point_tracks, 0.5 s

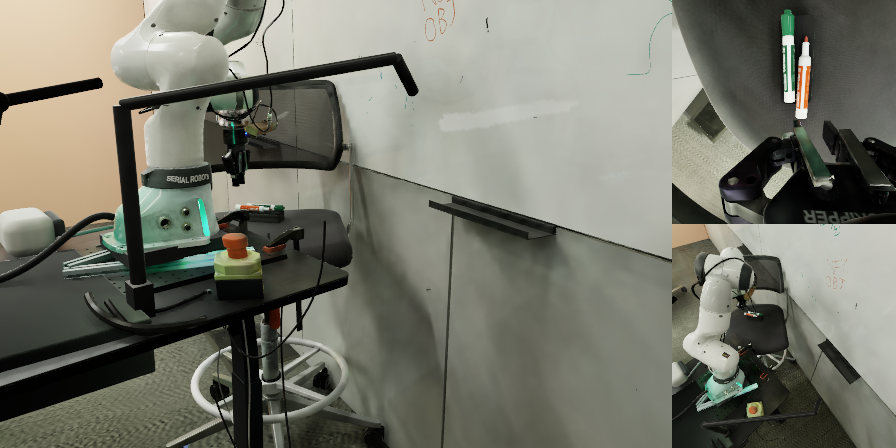R -296 -130 1701, 2 96 29, -31 28 -91, 31. Camera 385, 0 -96 -28
0: (235.8, 141.8, 1.667)
1: (242.5, 179.5, 1.725)
2: (234.7, 183.1, 1.678)

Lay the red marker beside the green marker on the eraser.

0: (236.0, 140.6, 1.658)
1: (241.4, 178.9, 1.714)
2: (233.8, 182.0, 1.667)
